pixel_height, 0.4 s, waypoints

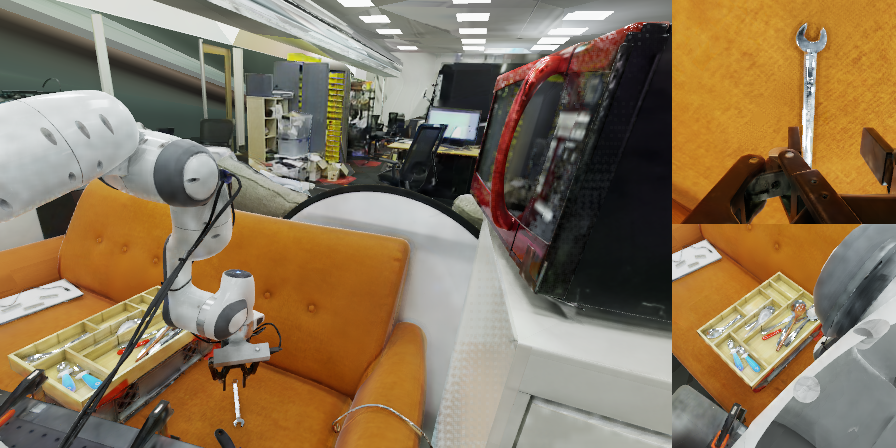R -242 768 715, -5 100 -6, -94 -7 -33, 47. Camera 838, 2 35 94, 100 -6 0

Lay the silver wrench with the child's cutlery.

R237393026501499497479
